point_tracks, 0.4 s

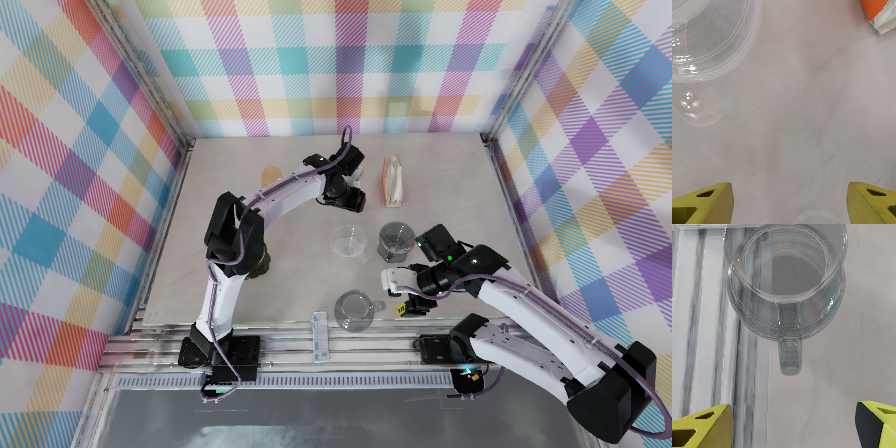R 150 176 734, -53 46 71, -8 -86 50, 54. L 38 -61 900, 28 23 93, 91 26 -34, 50. Camera 854, -1 -50 -87
0: (436.0, 280.1, 0.649)
1: (400.8, 312.2, 0.715)
2: (395.2, 282.0, 0.753)
10: (337.7, 190.0, 0.789)
11: (359.9, 206.1, 0.889)
12: (338.3, 200.6, 0.912)

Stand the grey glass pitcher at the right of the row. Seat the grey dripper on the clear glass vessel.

0: (435.9, 280.0, 0.649)
1: (400.8, 312.2, 0.715)
2: (395.2, 281.9, 0.753)
10: (341.2, 188.0, 0.770)
11: (373.9, 210.0, 0.838)
12: (356.4, 201.1, 0.884)
